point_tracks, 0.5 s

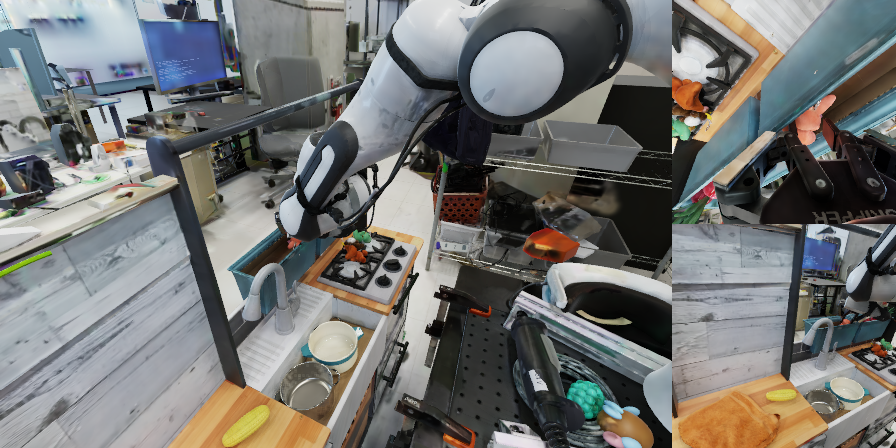R -106 29 889, -26 54 80, -94 3 -33, 37. Camera 644, 0 -86 -52
0: (305.1, 208.9, 0.794)
1: (307.0, 234.2, 0.899)
2: (286.3, 235.0, 0.880)

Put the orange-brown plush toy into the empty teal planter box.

0: (316.7, 190.1, 0.765)
1: (322.0, 218.6, 0.875)
2: (290.8, 219.2, 0.847)
